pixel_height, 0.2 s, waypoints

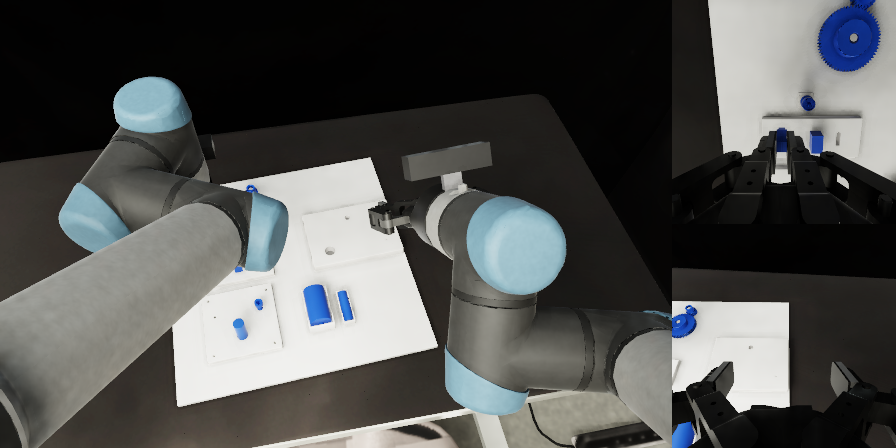R 101 574 431, -16 70 69, 97 0 23, 85. L -206 686 435, 0 100 0, 98 0 22, 9. Camera 756, -1 82 57, 100 1 0

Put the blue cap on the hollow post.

R415203182500500500501 L211261051501499500491
